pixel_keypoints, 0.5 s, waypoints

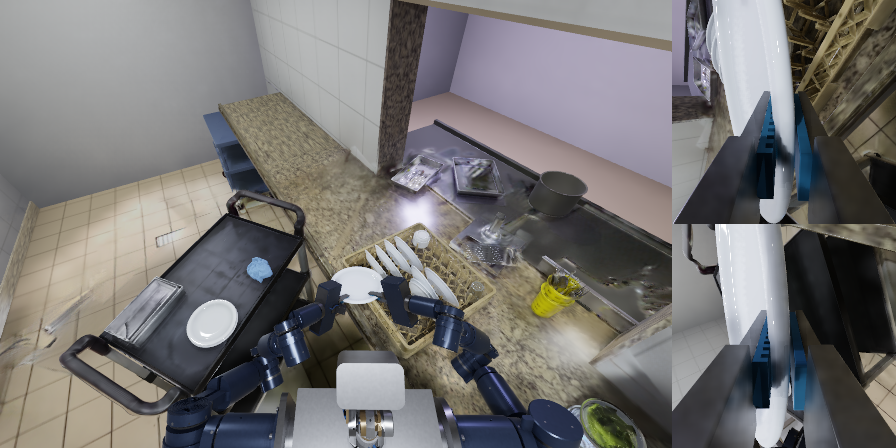R 132 257 1014, -62 4 78, 33 92 21, 8. L 35 265 1007, 56 -3 83, -21 96 17, 7. Camera 1181, -3 -70 -71

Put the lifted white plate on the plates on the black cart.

R563615500534595497538617503 L490624500509613499510607500
